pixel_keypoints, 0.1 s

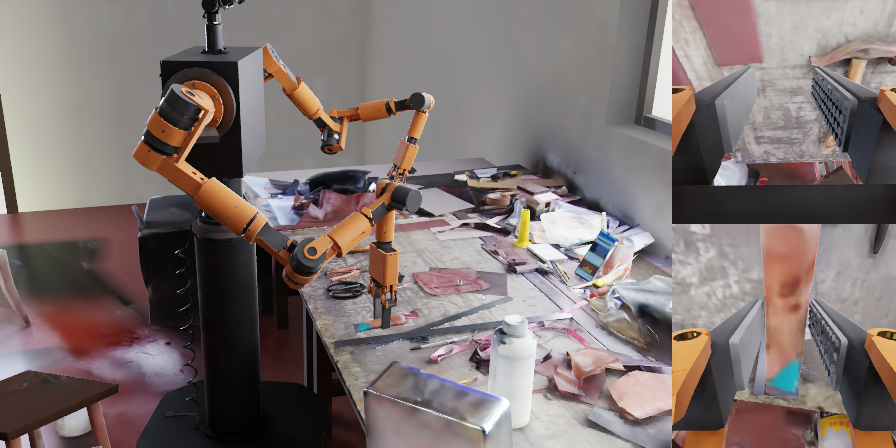R 111 231 1807, -1 94 34, 42 32 -85, 30. L 173 -89 2430, -34 91 26, 21 34 -92, 37. Camera 895, 0 -94 -34

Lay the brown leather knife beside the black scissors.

R546567514539630510551638518 L566409500555465498551454502
